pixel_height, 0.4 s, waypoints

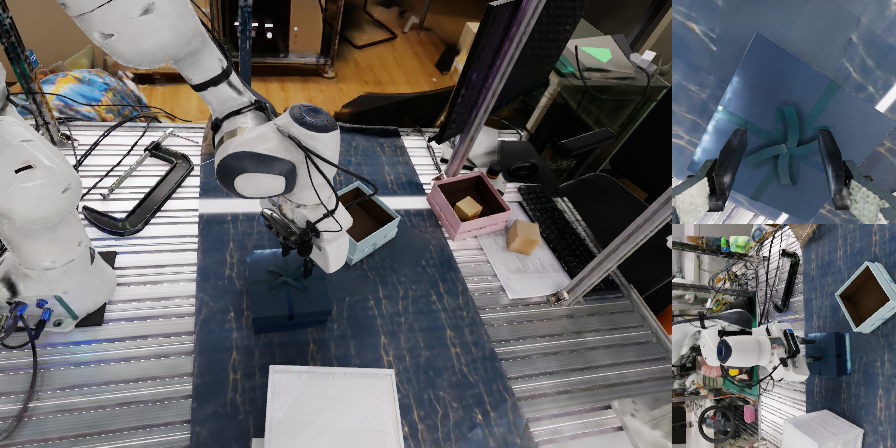R 27 661 478, 0 100 -1, 68 -1 -73, 55. Camera 773, 12 74 66, 99 -15 0

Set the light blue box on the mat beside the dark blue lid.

R326242126501502499479
